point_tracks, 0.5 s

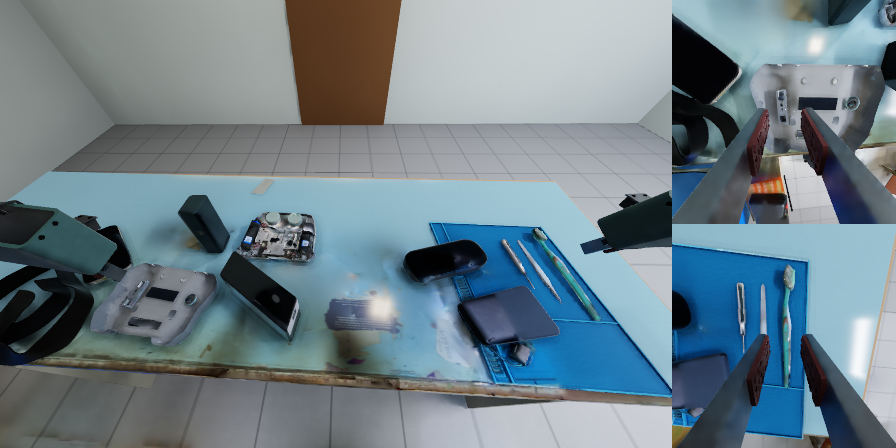R 423 36 363, 0 38 92, 100 -5 2, 23. L -350 73 347, 4 54 84, 99 11 -11, 24. Base. Camera 403, -2 -65 -76
0: (719.1, 214.9, 0.252)
1: (588.9, 247.1, 0.363)
2: (615.1, 245.8, 0.363)
10: (6.5, 231.2, 0.246)
11: (117.9, 273.9, 0.344)
12: (92.6, 270.0, 0.349)
base: (0.000, 0.000, 0.000)

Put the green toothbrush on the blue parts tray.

0: (721.3, 212.8, 0.251)
1: (590.3, 245.6, 0.361)
2: (615.8, 244.3, 0.362)
10: (6.6, 231.2, 0.246)
11: (117.5, 273.8, 0.344)
12: (93.1, 270.1, 0.349)
